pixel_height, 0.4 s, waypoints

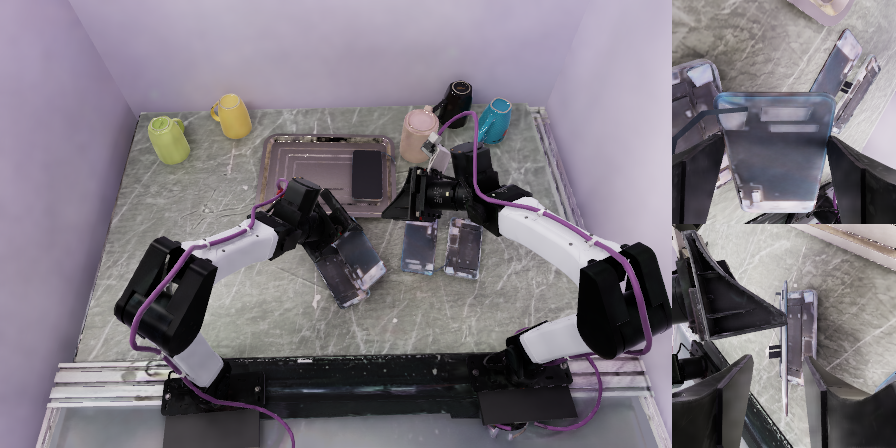R 105 800 496, -78 51 36, 62 71 34, 39. L 5 881 482, 49 74 46, 66 -66 35, 76. Camera 965, -1 86 51, 100 2 0

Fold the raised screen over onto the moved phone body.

R381227129500503499501 L348233100504501493458
